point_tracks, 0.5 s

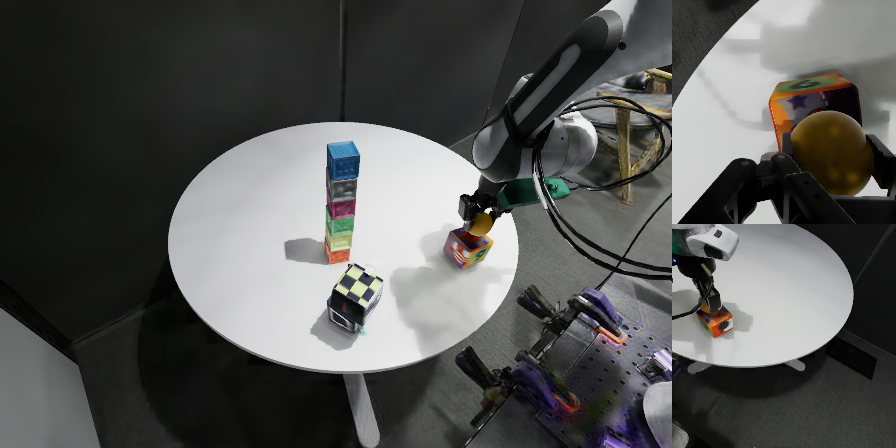R 335 2 801, -2 70 71, -97 16 -18, 56. Camera 687, 1 -71 -71
0: (496.6, 184.6, 0.716)
1: (492.9, 222.2, 0.808)
2: (464.0, 227.3, 0.794)

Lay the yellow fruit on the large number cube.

0: (495.4, 185.1, 0.720)
1: (484.5, 224.0, 0.808)
2: (471.1, 226.4, 0.802)
